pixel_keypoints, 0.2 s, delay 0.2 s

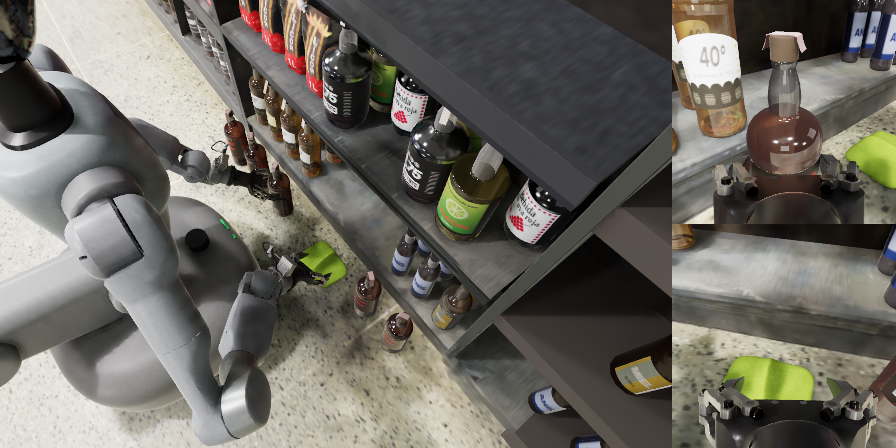R -51 124 1296, 48 -13 87, 75 57 -33, 96. L -179 -118 1423, 90 21 39, 1 86 -50, 75. Camera 1302, 0 -50 -87

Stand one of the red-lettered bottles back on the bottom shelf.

R468629444479582441511622436 L417432446453455456454434442
